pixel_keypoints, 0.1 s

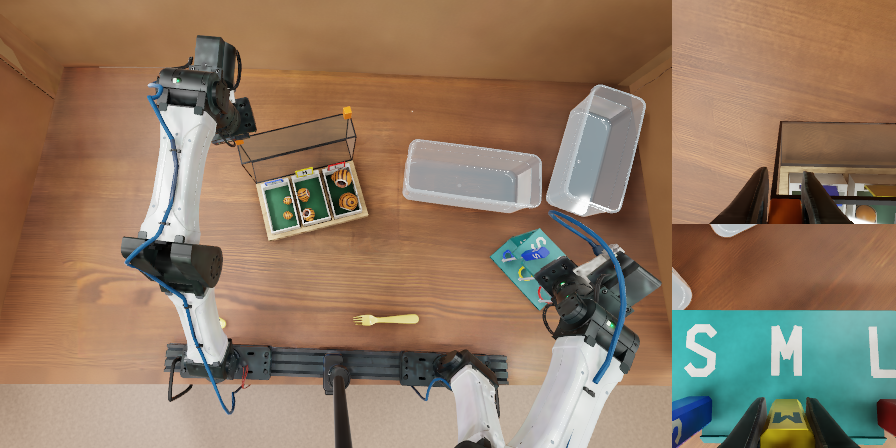R 448 101 681, 41 -17 90, 64 75 -15, 18. L -212 -199 729, -8 -5 100, 97 -25 6, 16. Camera 862, 0 -20 -98

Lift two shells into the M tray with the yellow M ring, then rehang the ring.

R737607500719569499728582502 L389340503410362503397367503
